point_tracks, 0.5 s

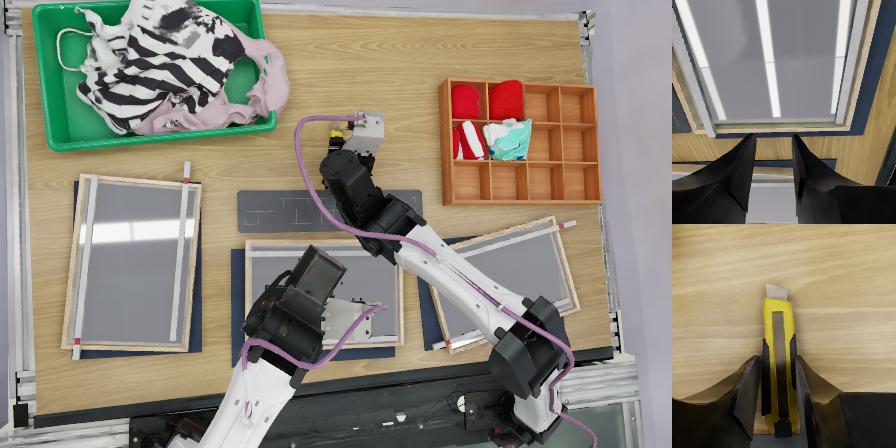R 6 -127 868, -15 -73 67, 98 0 22, 28. L -86 135 752, 7 7 99, 0 100 -7, 27. Camera 864, 18 -7 -98
0: (349.9, 200.7, 0.788)
1: (326.5, 155.8, 0.863)
2: (351.4, 156.6, 0.873)
10: (266.4, 316.6, 0.633)
11: (282.8, 321.8, 0.751)
12: (283.0, 292.4, 0.754)

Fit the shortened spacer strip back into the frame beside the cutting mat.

0: (407.7, 182.1, 0.705)
1: (373.6, 157.9, 0.805)
2: (381.6, 164.2, 0.814)
10: (303.4, 259.8, 0.669)
11: (313.8, 272.6, 0.787)
12: (313.6, 245.0, 0.790)
